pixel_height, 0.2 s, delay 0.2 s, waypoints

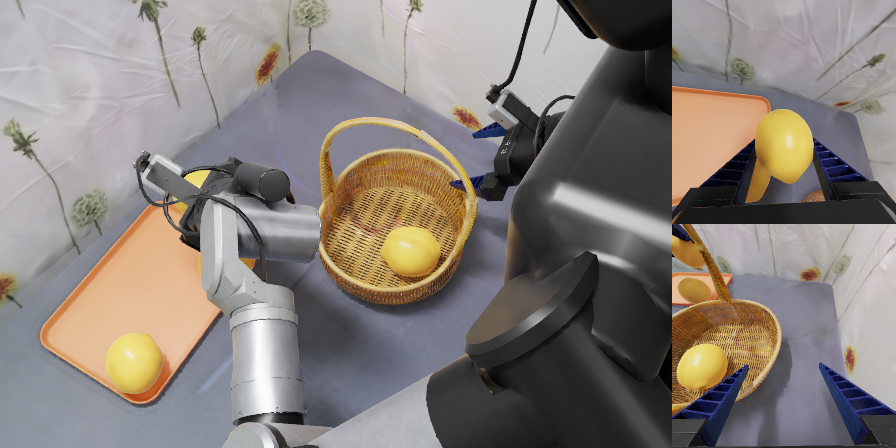R 207 865 675, -72 59 35, 43 -1 90, 103. L -193 831 579, -42 64 64, 52 -41 75, 68. Camera 968, 0 84 54, 100 0 0

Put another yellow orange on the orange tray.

L171199107503485504490
